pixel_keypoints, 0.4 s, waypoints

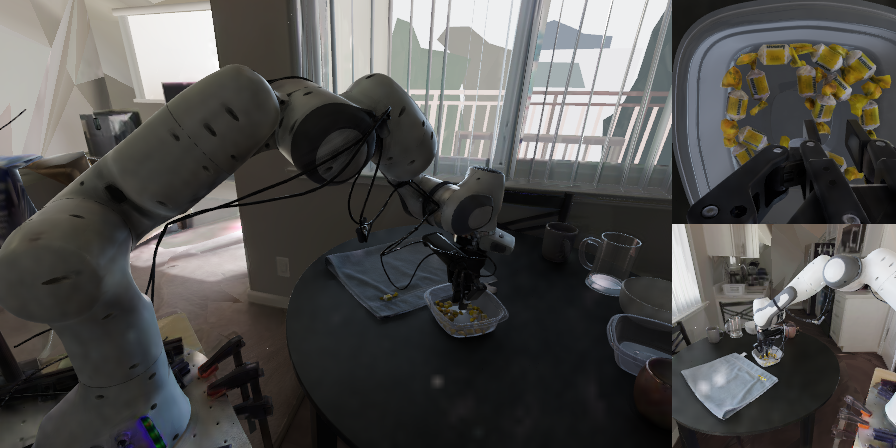R 312 196 911, -3 92 40, -26 -40 88, 27. Camera 601, -1 -91 -41

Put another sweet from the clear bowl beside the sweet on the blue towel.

R632566512631636510619617516
